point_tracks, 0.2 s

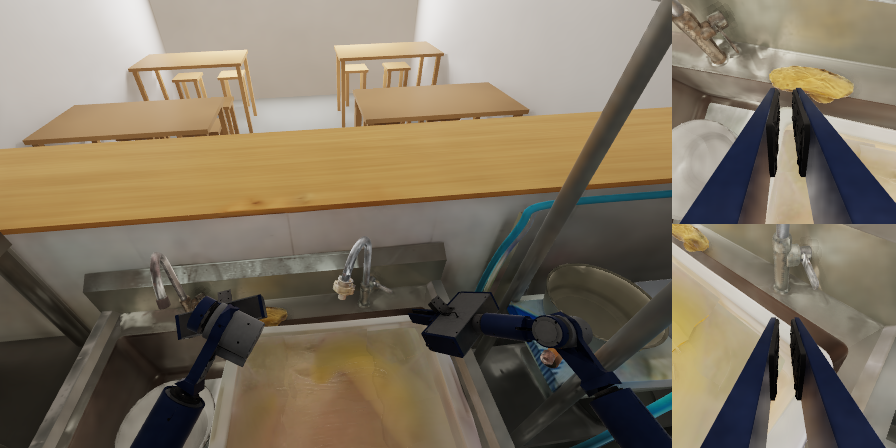R 197 226 784, -51 16 85, 72 -46 52, 8. L -237 220 750, -15 29 95, 96 -21 21, 8. Base. Camera 1032, -2 -76 -65
0: (456.9, 320.8, 0.683)
1: (413.0, 319.7, 0.777)
2: (419.7, 312.7, 0.792)
10: (225.8, 316.7, 0.636)
11: (241.1, 316.1, 0.753)
12: (228.8, 319.3, 0.747)
base: (0.000, 0.000, 0.000)

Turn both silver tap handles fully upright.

0: (457.0, 320.7, 0.683)
1: (413.3, 319.4, 0.777)
2: (419.7, 312.7, 0.791)
10: (225.7, 316.8, 0.636)
11: (240.8, 316.2, 0.753)
12: (229.0, 319.3, 0.747)
base: (0.008, -0.003, 0.021)
